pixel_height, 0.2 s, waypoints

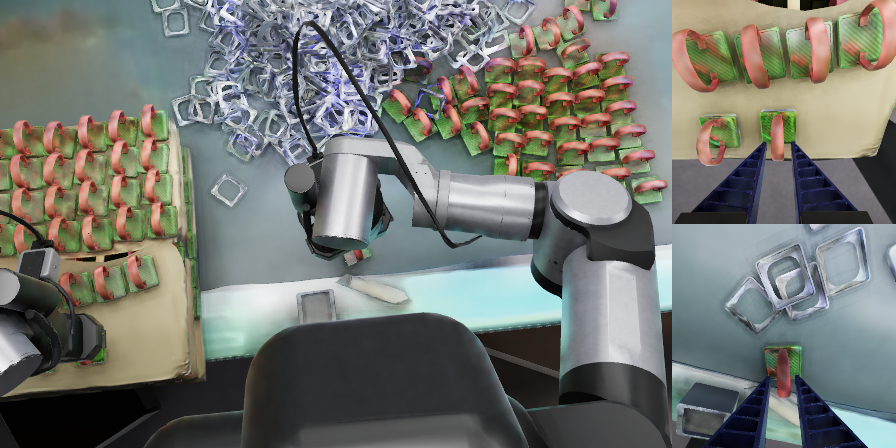R 27 1062 168, 1 100 0, 90 -1 44, 27. L -339 937 10, 0 100 0, 99 0 11, 27. Camera 1104, 0 98 18, 100 0 0

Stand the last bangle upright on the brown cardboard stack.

R354242052500500500501 L074346189500500500501
